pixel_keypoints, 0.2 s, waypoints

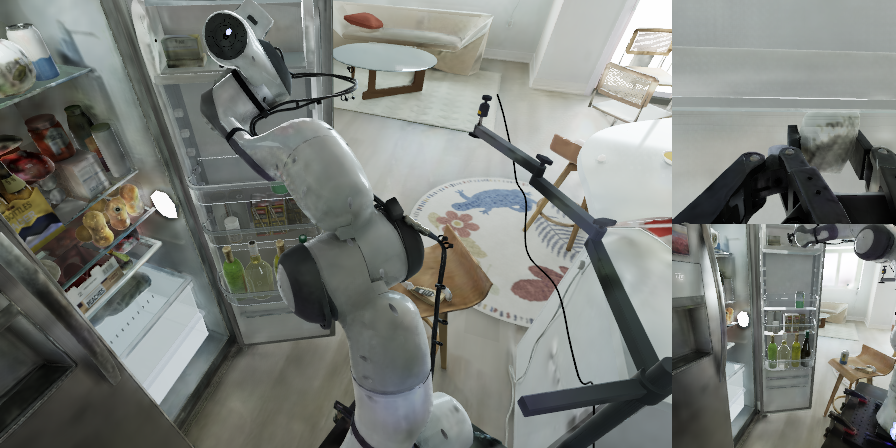R -229 -424 898, -15 -36 92, -99 12 -11, 37. Camera 1778, 0 -75 -67

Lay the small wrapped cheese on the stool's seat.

R403238498413243496404244501
